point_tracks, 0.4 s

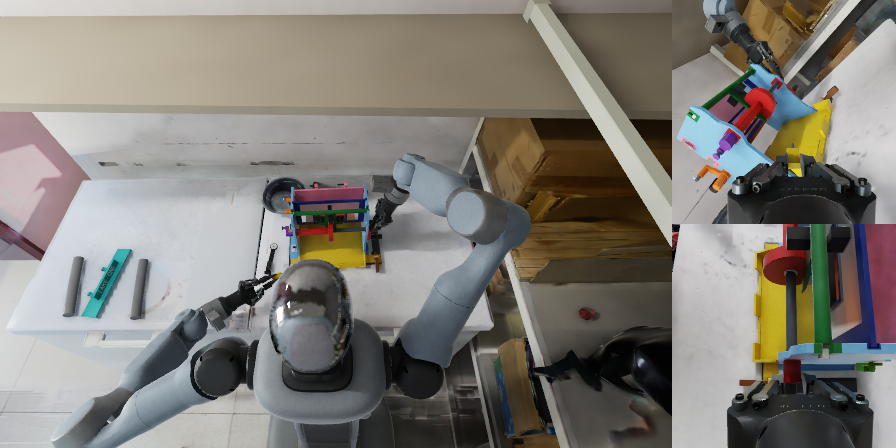R 131 12 1201, -25 53 81, -4 -84 54, 22. L -208 182 1189, 80 -44 40, 33 89 33, 16. Camera 1177, -1 -56 -83
0: (387.2, 207.5, 1.104)
1: (374.9, 232.7, 1.189)
2: (373.6, 222.4, 1.212)
10: (242.6, 296.1, 1.141)
11: (276.7, 281.9, 1.195)
12: (272.7, 273.1, 1.183)

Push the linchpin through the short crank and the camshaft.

0: (387.3, 207.5, 1.104)
1: (374.6, 230.0, 1.195)
2: (374.0, 225.1, 1.206)
10: (241.8, 283.2, 1.152)
11: (276.6, 272.0, 1.198)
12: (275.4, 267.4, 1.188)
